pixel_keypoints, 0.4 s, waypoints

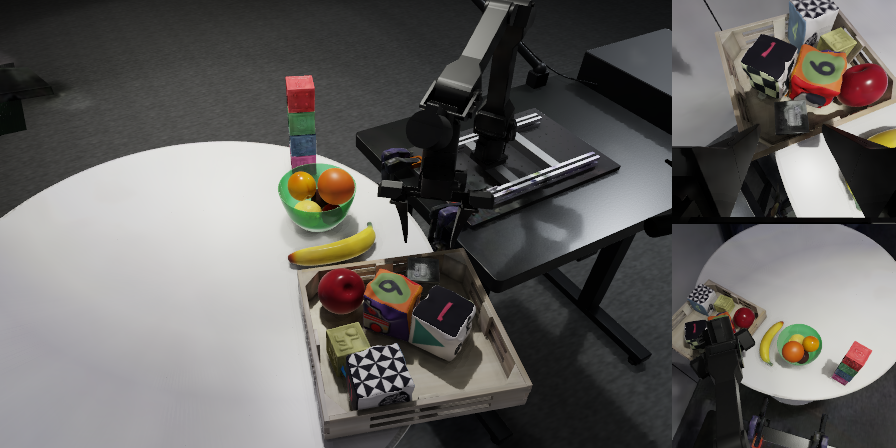R 157 24 923, -10 99 12, -98 -12 14, 72. Camera 741, 0 -74 -67

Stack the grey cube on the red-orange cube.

R595443506614552508562544504
